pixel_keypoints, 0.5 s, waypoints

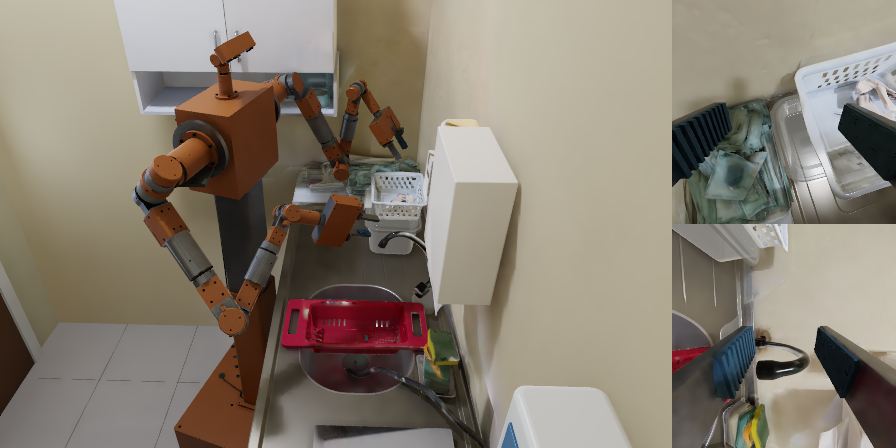R 102 6 1537, 87 12 47, 39 -75 -53, 49. L 247 -280 1963, 55 78 30, -34 54 -77, 88. Camera 1306, 0 -83 -56

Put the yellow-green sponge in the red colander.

R502588430541604414546578417 L548352500
